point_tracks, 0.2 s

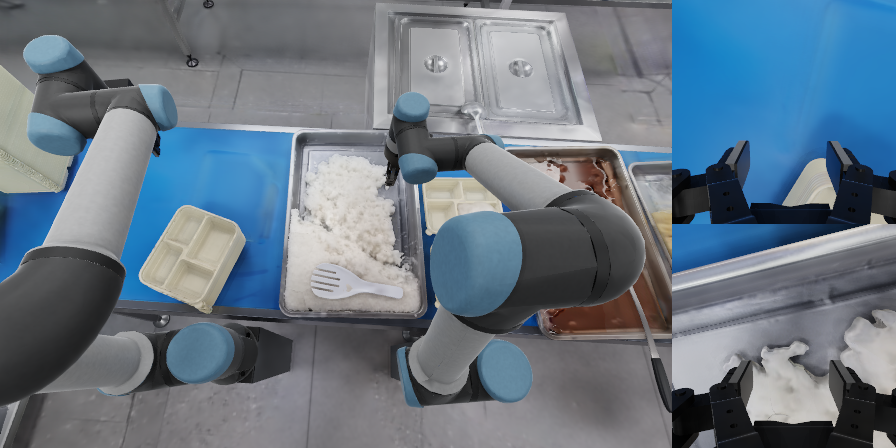R 165 -151 995, -1 37 93, -23 90 -36, 53. L -483 -180 825, -1 37 93, 99 -11 5, 53. Camera 944, 1 -37 -93
0: (398.3, 150.7, 0.883)
1: (393.0, 163.6, 1.008)
2: (388.8, 184.1, 0.981)
10: (112.9, 120.3, 0.713)
11: (157.6, 150.7, 0.827)
12: (127.8, 153.5, 0.823)

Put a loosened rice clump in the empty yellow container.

0: (398.4, 153.0, 0.894)
1: (393.1, 165.5, 1.018)
2: (389.1, 185.8, 0.992)
10: (112.9, 120.3, 0.713)
11: (157.5, 150.7, 0.827)
12: (127.8, 153.5, 0.823)
